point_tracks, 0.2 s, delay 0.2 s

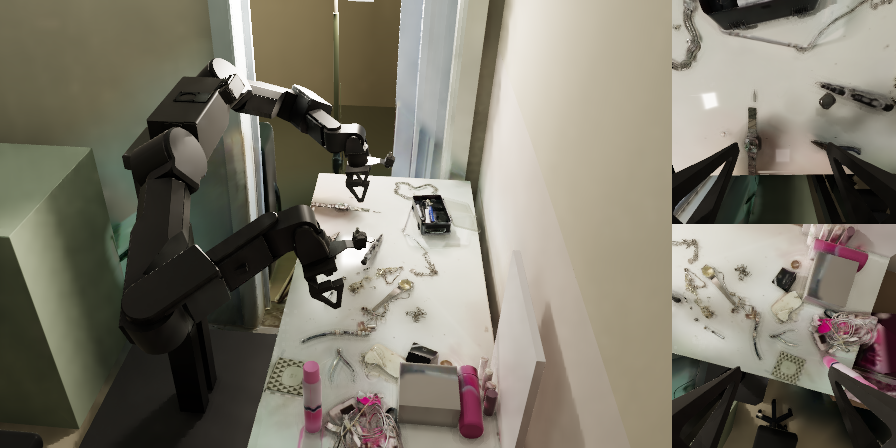R -8 130 1271, 33 75 58, 16 56 -81, 99. L 76 -101 1825, 14 83 54, -11 56 -82, 99. Camera 1062, 0 -83 -56
0: (311.2, 244.8, 1.202)
1: (327.6, 269.2, 1.320)
2: (336.5, 306.8, 1.223)
10: (356.9, 153.5, 1.760)
11: (360.3, 200.4, 1.776)
12: (363.3, 179.6, 1.874)

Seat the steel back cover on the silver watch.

0: (311.2, 244.8, 1.201)
1: (327.7, 269.4, 1.319)
2: (336.6, 306.9, 1.222)
10: (358.1, 156.3, 1.756)
11: (360.7, 199.7, 1.789)
12: (364.3, 185.7, 1.853)
